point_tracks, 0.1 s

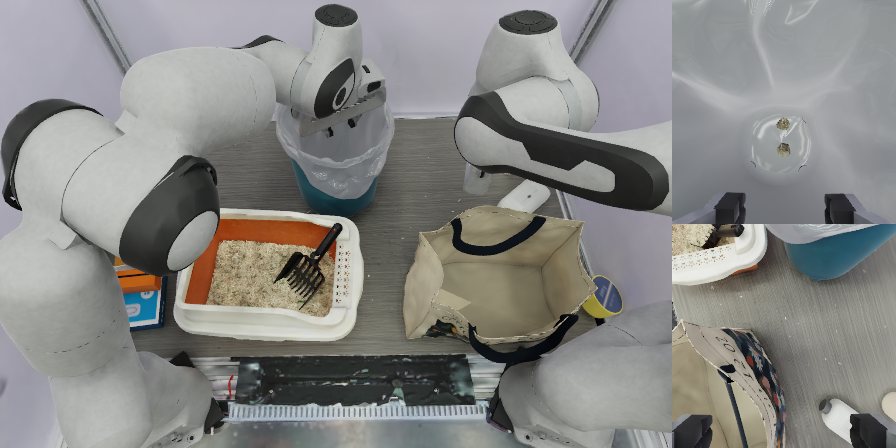R 253 -109 770, 4 52 86, 26 -83 49, 77. L 10 -214 925, 3 43 90, 90 -41 16, 44. Camera 956, -3 -50 -86
0: (491.8, 116.2, 0.667)
1: (470.9, 185.2, 0.746)
2: (476.2, 144.8, 0.794)
10: (339.2, 87.8, 0.816)
11: (353.6, 121.6, 0.930)
12: (327.6, 132.3, 0.920)

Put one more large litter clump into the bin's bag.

0: (491.8, 116.2, 0.667)
1: (470.8, 185.3, 0.746)
2: (476.2, 144.6, 0.794)
10: (334.7, 82.6, 0.815)
11: (350.8, 116.4, 0.928)
12: (325.4, 126.8, 0.921)
